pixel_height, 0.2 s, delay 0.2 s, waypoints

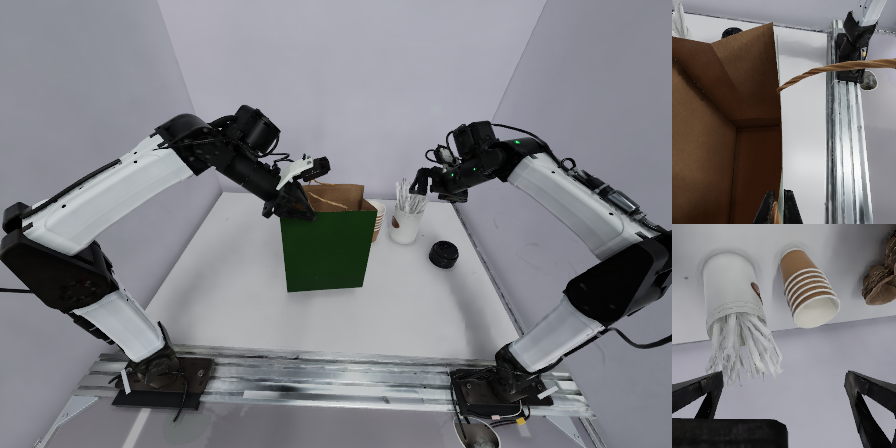R 267 384 558, -27 77 58, -96 -26 -11, 93. L -43 329 389, 74 68 2, 9 -7 -99, 5. Camera 696, 2 67 74, 100 -3 0

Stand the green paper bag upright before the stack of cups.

R427193312 L335225351503503497498
